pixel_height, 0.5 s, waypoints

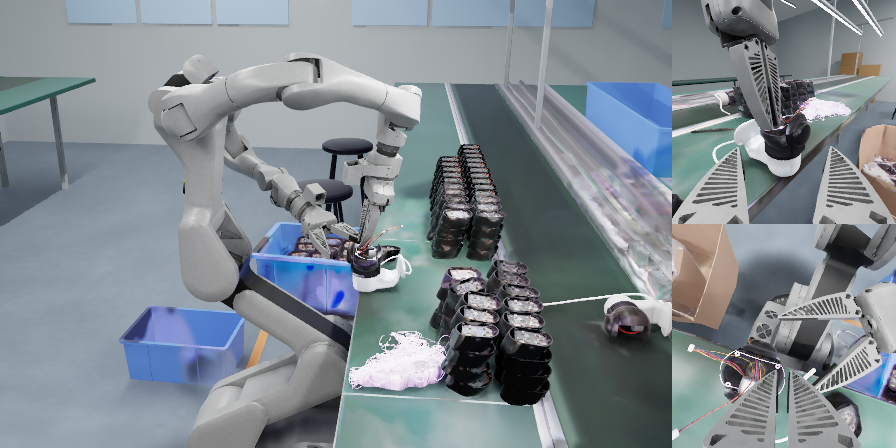R 72 655 1683, -21 98 5, -21 -10 97, 13. L 30 692 1704, 56 24 -79, -82 0 -58, 112. Camera 776, 0 34 94, 100 0 0

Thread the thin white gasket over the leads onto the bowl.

R367211196493499470501 L347249084500500500502
